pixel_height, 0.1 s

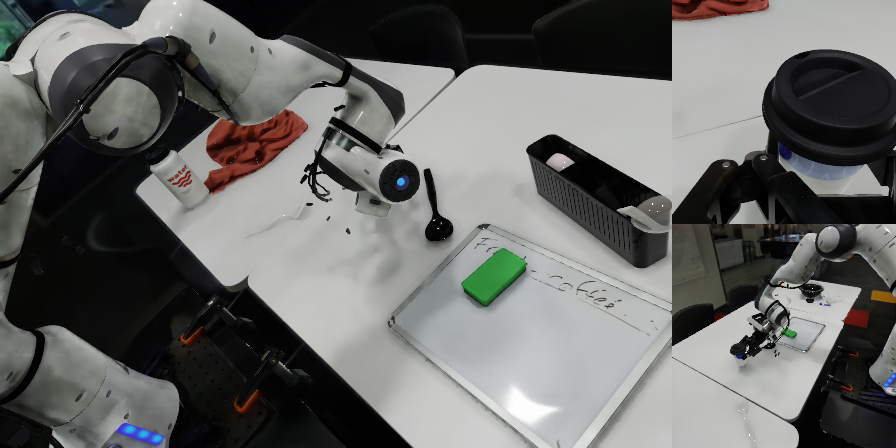R -183 583 847, -29 44 85, 94 -2 33, 63. Camera 681, -28 63 73, 91 41 0

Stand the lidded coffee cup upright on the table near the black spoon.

R376168068499510501501
